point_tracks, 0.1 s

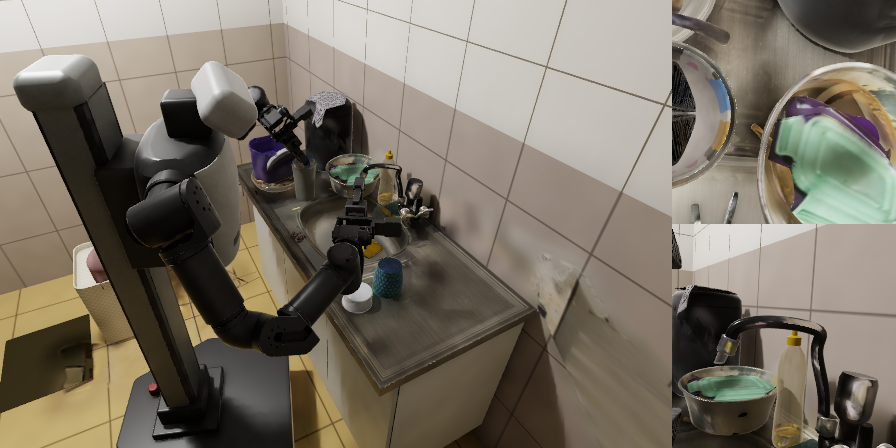R 82 -95 1270, 18 -51 84, 5 86 50, 92. L -114 -231 1624, 41 54 74, 53 52 -67, 0. Camera 936, 0 -80 -60
0: (357.4, 211.9, 1.168)
1: (362.4, 176.4, 1.241)
2: (363.1, 209.2, 1.298)
10: (292.0, 144.4, 1.536)
11: (308.2, 166.3, 1.617)
12: (305.7, 164.1, 1.631)

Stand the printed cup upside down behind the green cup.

0: (357.4, 212.0, 1.168)
1: (362.4, 176.4, 1.241)
2: (363.1, 209.3, 1.298)
10: (293.2, 147.8, 1.546)
11: (309.1, 169.4, 1.627)
12: (306.7, 167.3, 1.641)
